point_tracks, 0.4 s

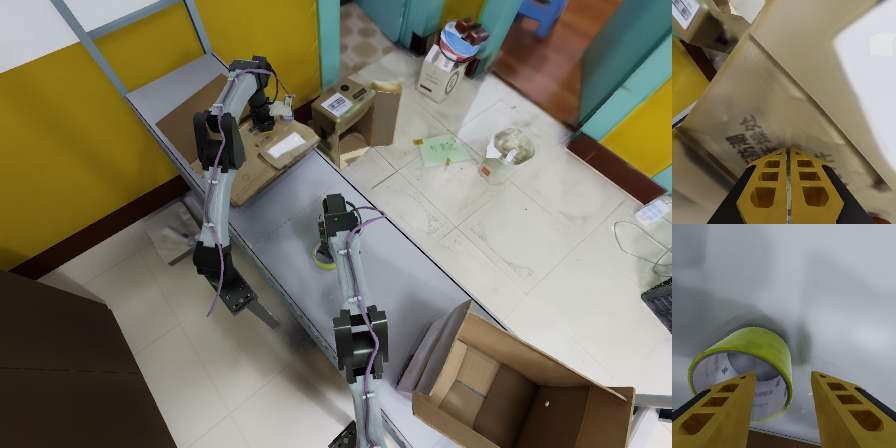R 8 94 927, 0 37 93, 87 45 -18, 50. L -231 -323 1094, 3 35 93, 22 91 -35, 0. Camera 914, 0 -44 -90
0: (339.1, 243.7, 0.815)
1: (328.2, 251.2, 0.933)
2: (349.5, 262.6, 0.920)
10: (258.4, 103.4, 0.982)
11: (267.8, 130.7, 1.091)
12: (266.9, 125.9, 1.098)

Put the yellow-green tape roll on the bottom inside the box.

0: (339.2, 245.9, 0.829)
1: (328.5, 254.4, 0.946)
2: (349.5, 266.0, 0.931)
10: (257.8, 103.9, 0.988)
11: (267.2, 131.0, 1.097)
12: (266.3, 126.2, 1.104)
